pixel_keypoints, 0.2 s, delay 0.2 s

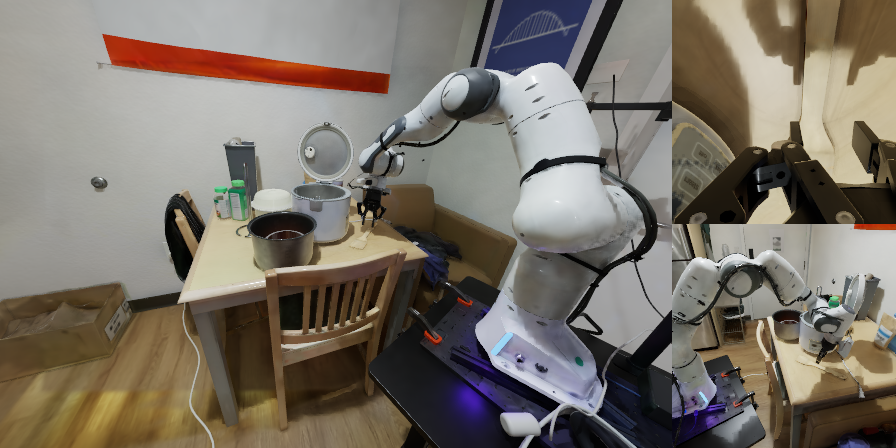R 150 -1 1019, -17 97 19, 91 23 -36, 42. Camera 481, 5 -91 -42

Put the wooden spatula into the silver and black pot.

R535474515523509517537514513
